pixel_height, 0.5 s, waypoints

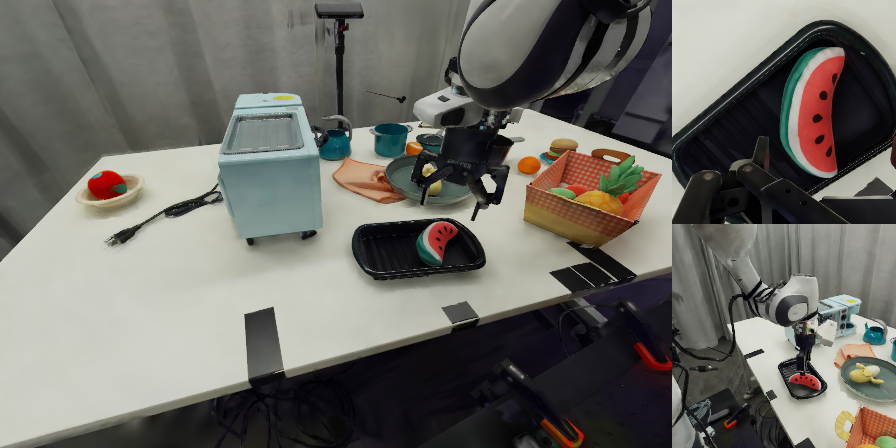R 202 304 416, -1 100 1, 84 1 -54, 88. Camera 407, -1 62 78, 100 2 0

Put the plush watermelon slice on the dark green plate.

R439216091500501499501
